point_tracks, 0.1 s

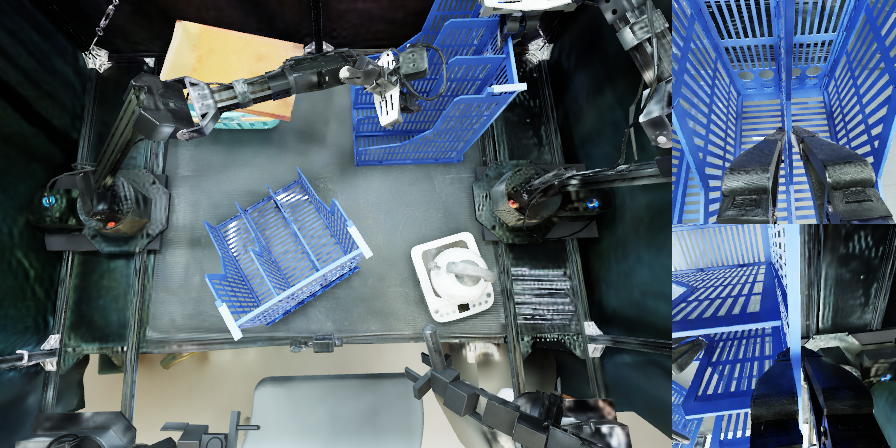R 313 -337 669, 4 20 98, 100 -3 -4, 3. L 180 -264 802, 78 11 61, 4 97 -22, 2. Camera 862, 1 -22 -98
0: (537.1, -12.6, 0.552)
1: (498.4, 42.4, 0.669)
2: (510.9, 41.8, 0.669)
10: (378.7, 87.0, 0.729)
11: (417.5, 109.9, 0.800)
12: (416.7, 101.0, 0.805)

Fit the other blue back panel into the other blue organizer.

0: (523.9, -9.9, 0.554)
1: (490.2, 44.9, 0.672)
2: (501.2, 44.0, 0.671)
10: (378.9, 87.7, 0.731)
11: (417.2, 110.2, 0.803)
12: (416.4, 102.1, 0.807)
